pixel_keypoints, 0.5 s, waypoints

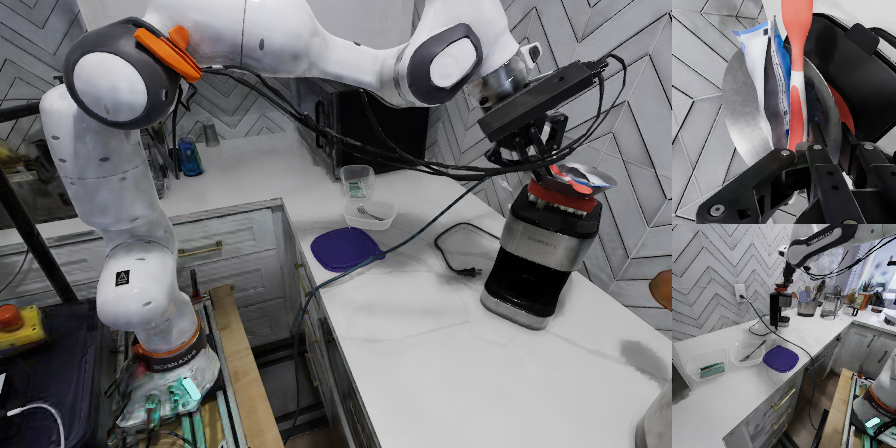R 364 -91 593, 60 70 37, -79 47 39, 16. Camera 593, -2 -82 -57

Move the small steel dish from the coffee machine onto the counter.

R673345504707423508695432497
